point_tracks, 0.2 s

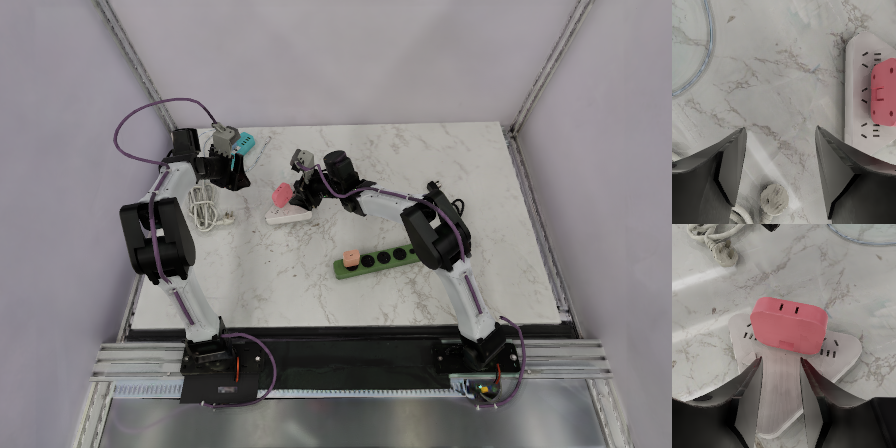R -118 -80 1051, -89 -5 45, 31 -79 53, 31. L -278 -131 1063, 49 -17 85, 83 37 -41, 55. Camera 949, -3 -50 -86
0: (331.8, 196.6, 0.996)
1: (291.0, 202.7, 1.037)
2: (297.6, 189.3, 1.064)
10: (206.1, 181.3, 0.961)
11: (248.9, 182.6, 1.048)
12: (229.9, 174.3, 1.079)

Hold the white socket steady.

0: (331.8, 196.6, 0.996)
1: (291.0, 202.6, 1.037)
2: (297.6, 189.4, 1.064)
10: (216.8, 180.3, 0.928)
11: (260.7, 180.1, 1.012)
12: (241.2, 171.9, 1.044)
